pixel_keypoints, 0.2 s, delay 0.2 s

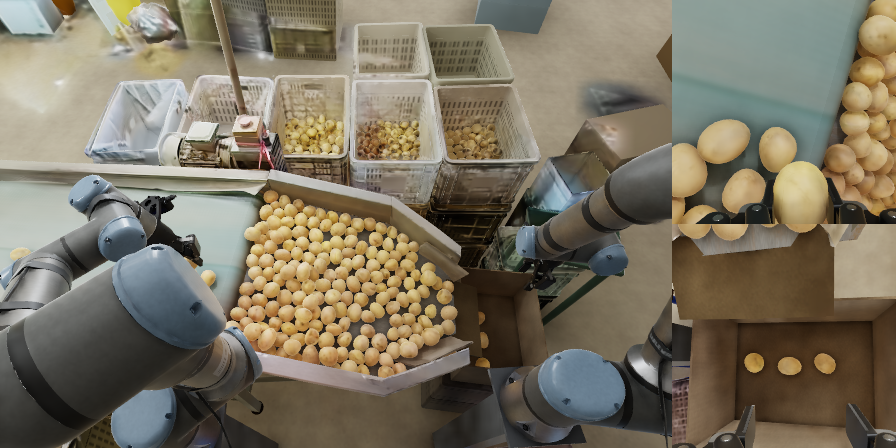R 559 163 1138, -23 66 71, 11 -71 69, 64. L -363 101 972, 35 52 78, 92 -33 -20, 36. Camera 950, -3 -56 -83

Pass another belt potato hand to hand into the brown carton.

R692529414657583413651540420 L383525525421555514415558511
